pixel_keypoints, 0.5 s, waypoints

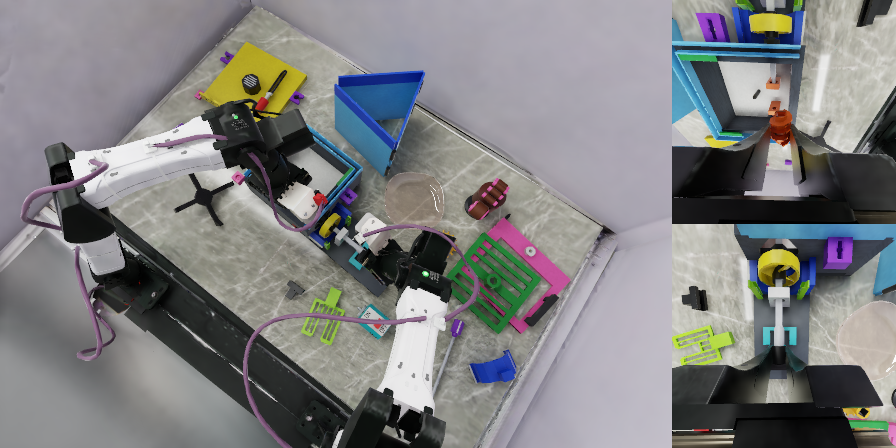R 78 74 818, -55 -27 79, 63 -76 18, 22. L -119 -78 777, 21 37 91, -64 75 -15, 30. Camera 883, 0 -25 -97

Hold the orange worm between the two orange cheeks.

R573581500531556502538543498 L435395550448450543459432542
